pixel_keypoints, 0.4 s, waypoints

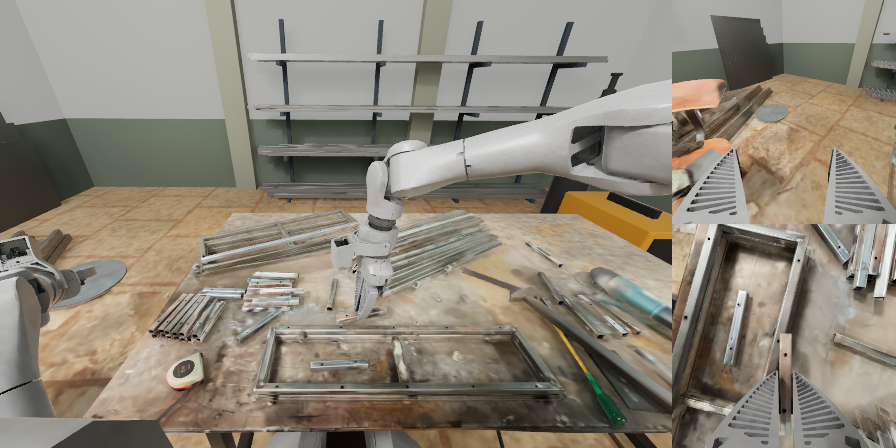R 60 215 665, -13 89 43, -25 -45 86, 15. L -633 129 614, -61 7 79, 75 -28 60, 119. Base. Camera 565, 1 -89 -46

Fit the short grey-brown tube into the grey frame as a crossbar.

R544579460539646469533638446 L210593500
